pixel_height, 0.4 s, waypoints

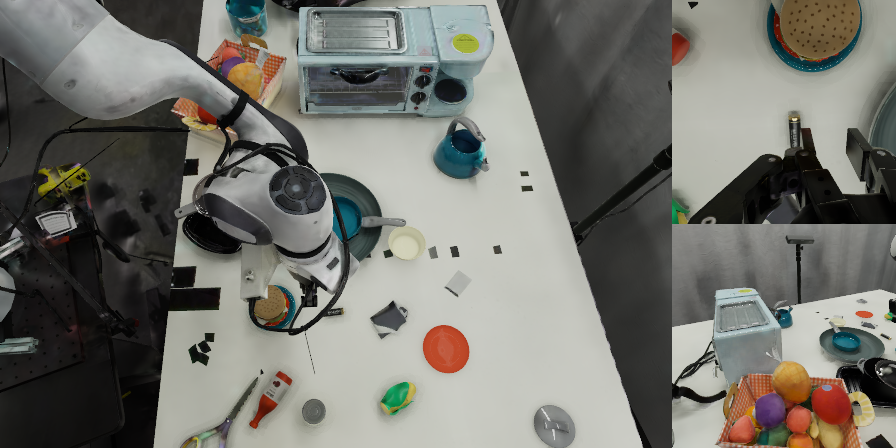R -44 817 287, 0 100 -1, -7 1 100, 30. Camera 935, 0 89 46, 100 -1 0

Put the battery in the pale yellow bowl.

R333300100501495500499
